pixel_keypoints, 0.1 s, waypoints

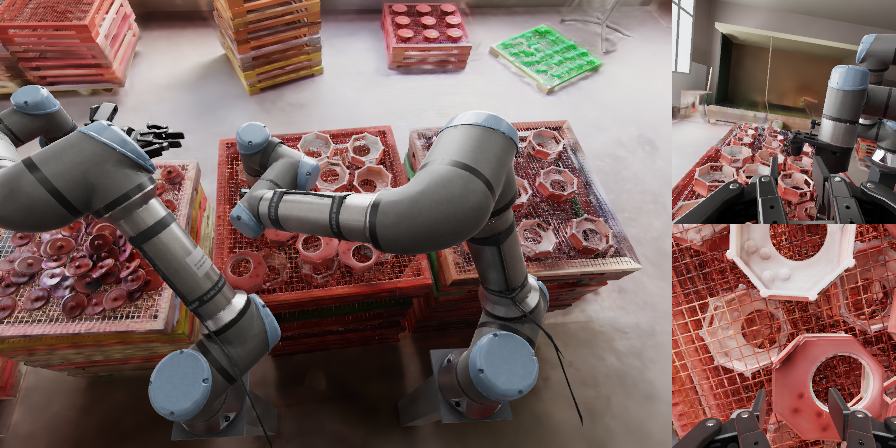R -193 -32 1060, -4 51 86, 99 16 -5, 57. L -407 -217 939, 100 -5 3, 6 77 -64, 34. Camera 954, 0 -53 -85

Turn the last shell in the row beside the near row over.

R428448500422481500445488500 L296377500341384500345365500
